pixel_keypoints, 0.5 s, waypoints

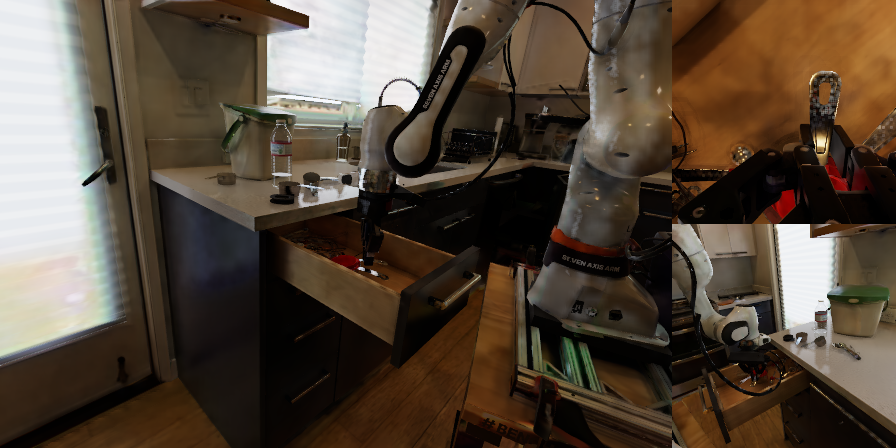R 78 83 784, -7 95 30, 12 30 -95, 16. Camera 231, 7 -94 -32

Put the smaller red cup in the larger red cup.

R535480503530549493532554512
